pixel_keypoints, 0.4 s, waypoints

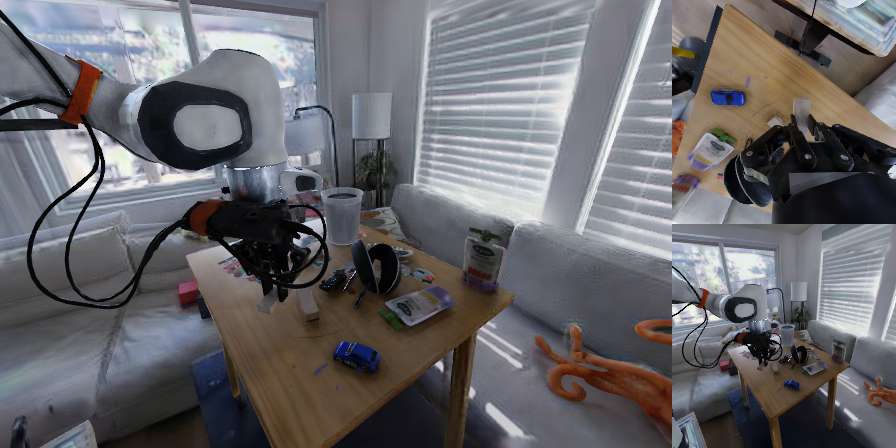R -102 114 480, 4 93 37, -93 -10 35, 25. Camera 355, -3 -92 -38

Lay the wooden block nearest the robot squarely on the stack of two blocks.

R454490537466585553454586519
